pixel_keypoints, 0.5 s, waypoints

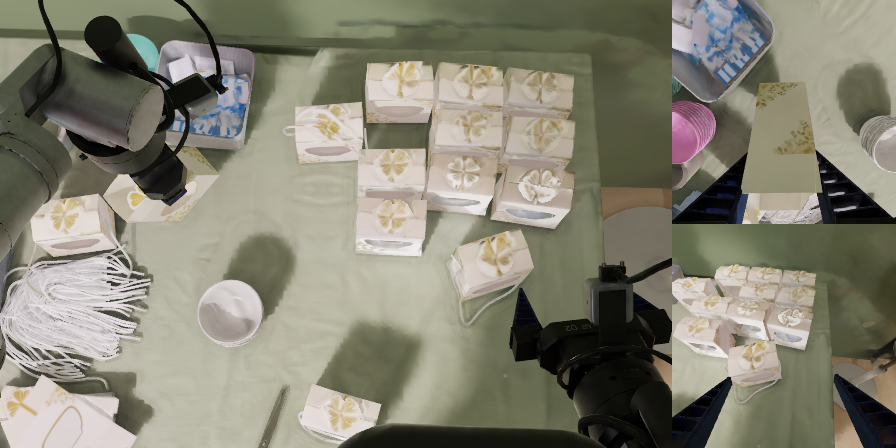R 264 75 1006, -11 -61 79, 99 -11 5, 103. L -216 -59 1100, 9 19 98, 65 73 -21, 53. Camera 1172, 0 -28 -96

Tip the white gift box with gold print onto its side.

L285427500348455503304412498
